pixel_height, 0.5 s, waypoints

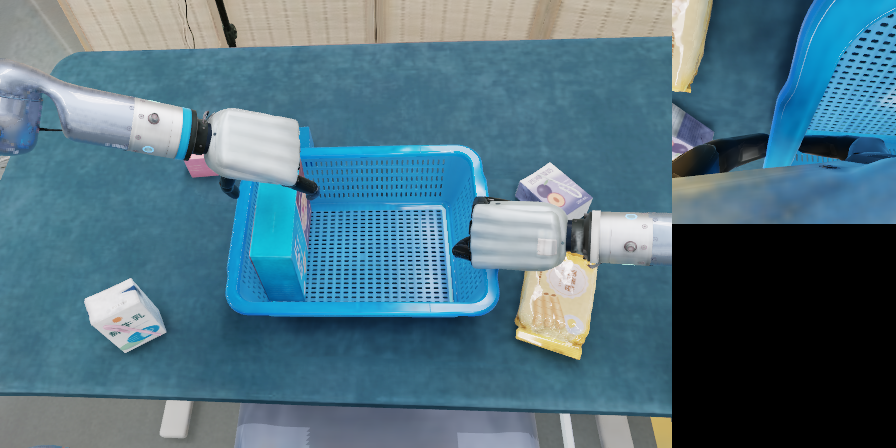R 152 618 366, -9 88 46, -99 -4 -13, 17, tips -4 100 108, -21 118 137, -24 80 87, -36 83 68, -53 81 63. L -124 551 405, -4 100 3, 100 5 -6, 86, tips 5 73 136, 18 149 142, 23 75 89, 35 81 71, 51 82 61. Camera 712, -6 84 54, 100 7 0

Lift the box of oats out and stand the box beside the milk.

R483237094500500500484t500500500i500500500 L274200145513496498498
